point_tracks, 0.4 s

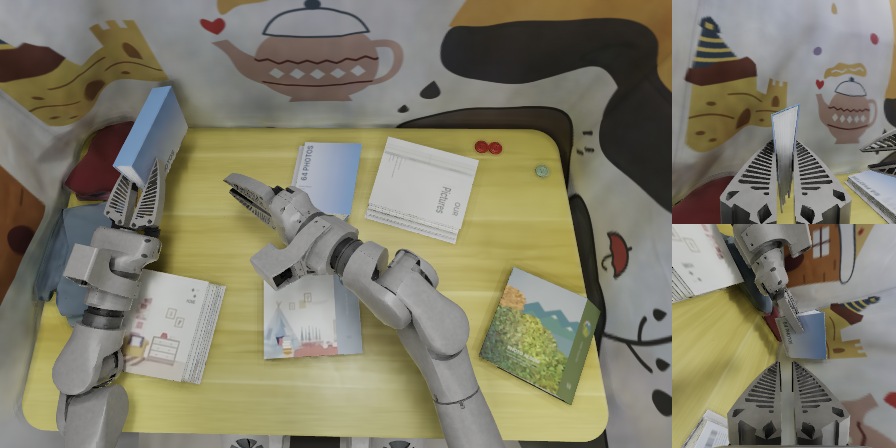R -169 -64 699, -74 -45 50, -14 -62 -77, 20. L -317 -98 699, 21 -97 14, 97 20 -11, 27. Camera 780, -2 -33 -94
0: (284.5, 217.5, 0.639)
1: (239.6, 194.4, 0.714)
2: (231.9, 177.8, 0.684)
10: (127.2, 235.1, 0.683)
11: (160.6, 168.6, 0.697)
12: (134.6, 163.4, 0.702)

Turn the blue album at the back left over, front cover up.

0: (284.5, 217.6, 0.640)
1: (239.7, 194.7, 0.715)
2: (231.8, 177.6, 0.683)
10: (129.5, 245.1, 0.674)
11: (155.3, 176.6, 0.697)
12: (151.3, 178.2, 0.712)
